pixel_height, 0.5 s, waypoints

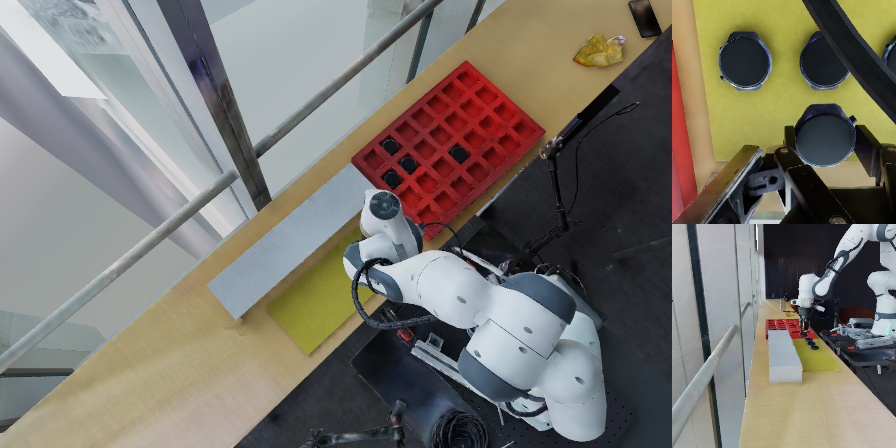R 111 1387 352, -1 100 2, -73 1 -68, 48. Camera 1466, 1 96 28, 100 -1 0

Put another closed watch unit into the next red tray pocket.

R407179104497495499459
